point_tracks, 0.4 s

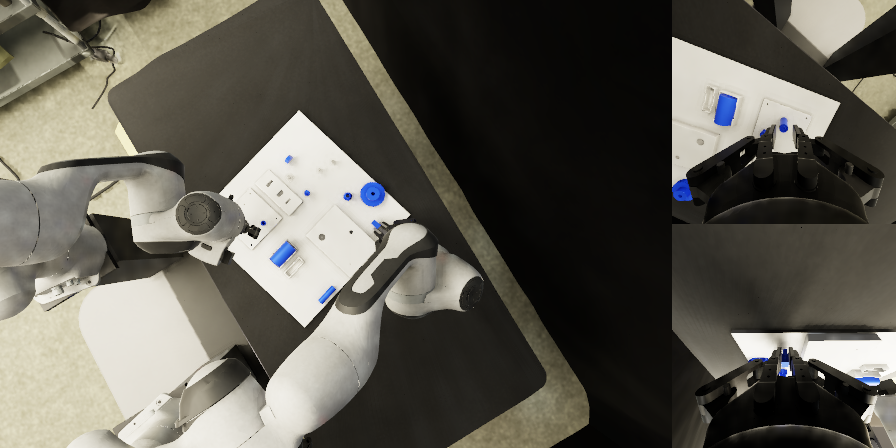R 113 15 1143, -43 -35 84, -68 73 -4, 11. L -228 1 1094, -1 5 100, -92 -39 2, 27. Camera 1176, 0 -5 -100
0: (409.9, 249.6, 1.043)
1: (386.8, 225.5, 1.144)
2: (378.0, 234.9, 1.143)
10: (226.7, 221.3, 0.975)
11: (229.0, 220.3, 1.095)
12: (247.7, 228.3, 1.094)

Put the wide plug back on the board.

0: (410.1, 249.6, 1.045)
1: (385.2, 227.2, 1.145)
2: (379.6, 233.2, 1.144)
10: (228.1, 221.6, 0.983)
11: (230.5, 220.4, 1.103)
12: (249.0, 228.4, 1.102)
